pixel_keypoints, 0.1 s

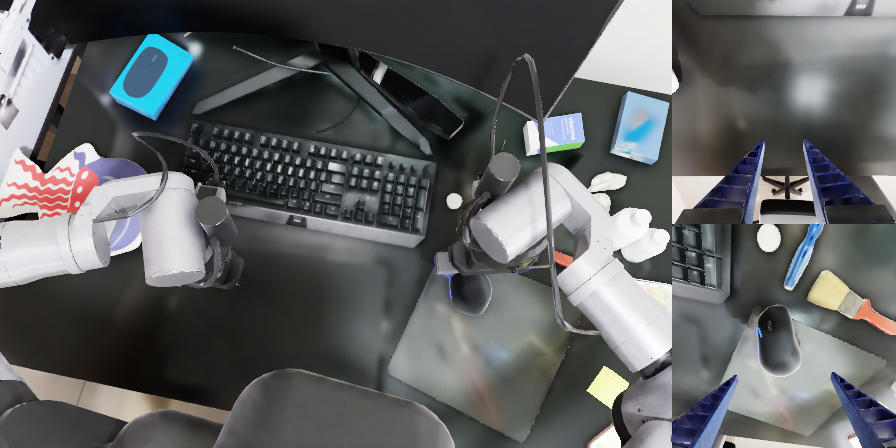R 229 73 1039, 0 25 97, 100 -6 1, 102. L -190 85 1025, 1 25 97, 99 15 -5, 45. Camera 1121, 0 -25 -97

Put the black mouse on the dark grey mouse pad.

R659550500601574501682572499 L361560500397587500358577500
